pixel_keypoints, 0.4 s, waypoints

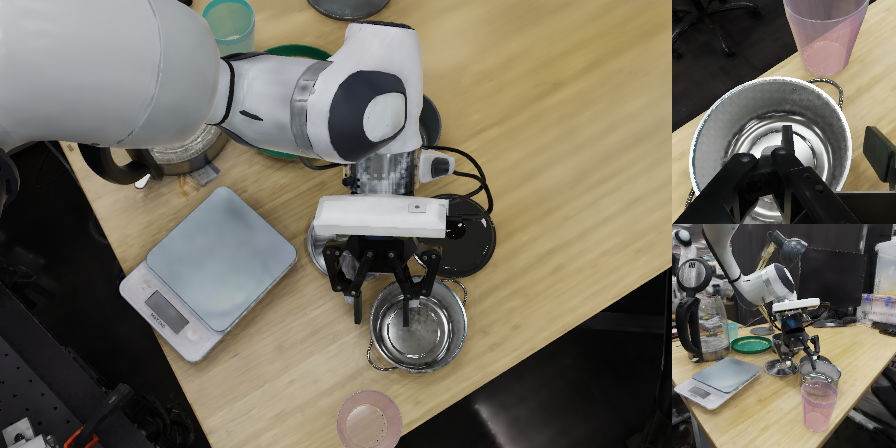R 57 113 811, 3 93 36, -98 -4 18, 55. Camera 861, 0 -33 -94

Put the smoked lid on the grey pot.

R575443443602583471533562480
